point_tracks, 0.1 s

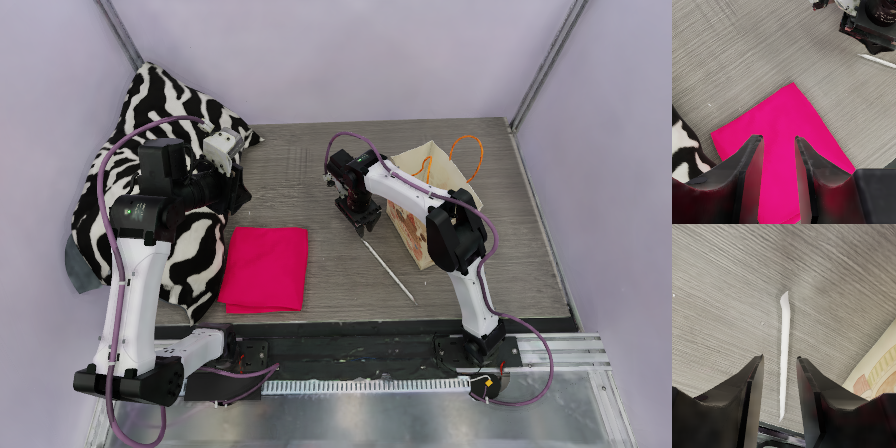R 75 13 999, -2 43 90, 81 -52 27, 24. L -192 -68 753, 50 -32 80, 82 48 -31, 23. Camera 952, -3 -50 -87
0: (367.9, 207.9, 0.890)
1: (357.1, 233.1, 0.993)
2: (369.8, 224.6, 1.005)
10: (195.3, 207.8, 0.656)
11: (250.3, 195.6, 0.746)
12: (234.9, 186.2, 0.760)

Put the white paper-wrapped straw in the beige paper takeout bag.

0: (367.8, 212.6, 0.918)
1: (358.8, 238.6, 1.018)
2: (371.3, 230.5, 1.029)
10: (195.4, 207.8, 0.656)
11: (250.5, 195.7, 0.746)
12: (234.7, 186.1, 0.760)
